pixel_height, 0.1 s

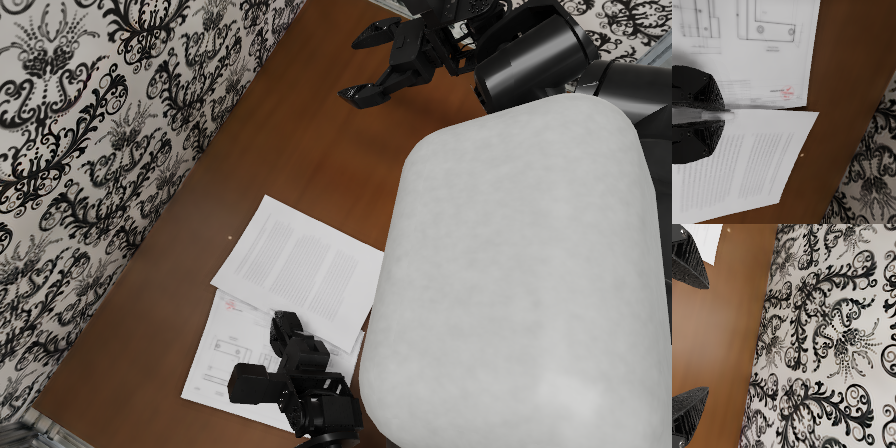R 11 660 439, -78 60 17, 25 4 97, 92. L -108 841 39, -40 72 57, 37 -44 82, 8. Camera 886, 0 97 25, 100 0 0

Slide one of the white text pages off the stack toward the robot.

L282300041509505497498
